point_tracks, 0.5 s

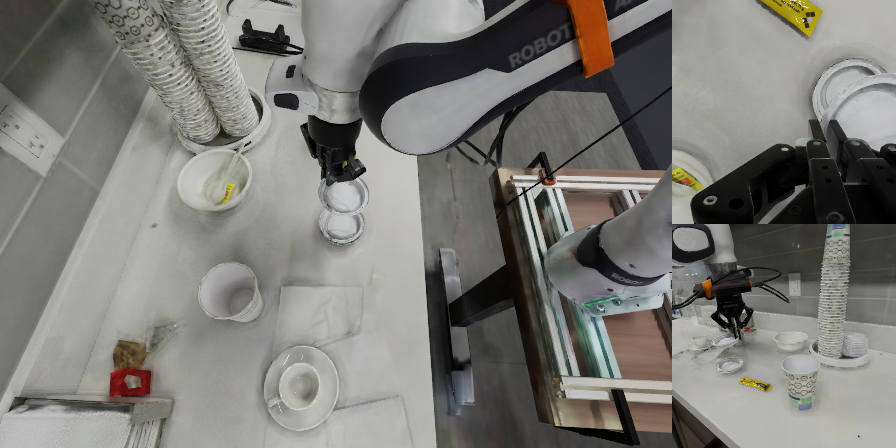R -12 -84 550, -8 45 89, 65 70 -30, 9. Camera 584, -1 -45 -89
0: (334.3, 126.9, 0.443)
1: (324.2, 170.9, 0.554)
2: (334.8, 181.7, 0.546)

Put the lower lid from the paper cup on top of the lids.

0: (326.2, 156.9, 0.464)
1: (316.6, 196.7, 0.572)
2: (326.6, 200.8, 0.570)
